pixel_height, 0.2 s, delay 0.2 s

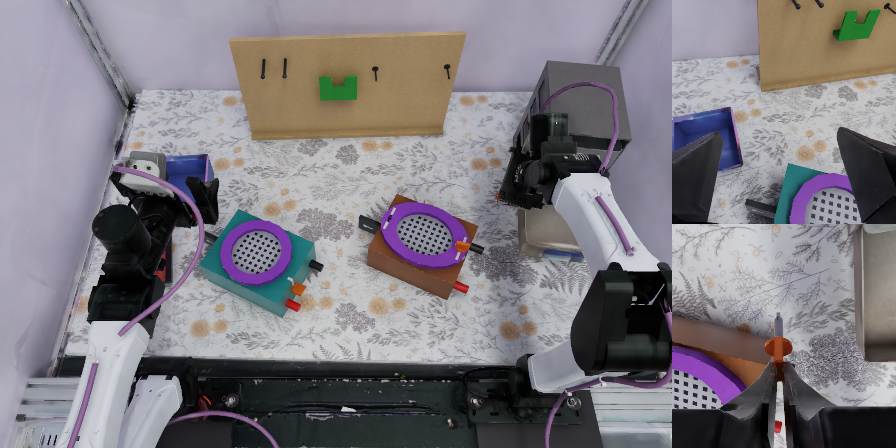R 308 819 525, -2 84 54, 95 19 -26, 5. L -259 687 481, 18 5 98, 98 -6 -18, 88. Camera 972, -1 87 50, 100 2 0

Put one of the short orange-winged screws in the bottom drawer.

R552198138543491473495 L187179285
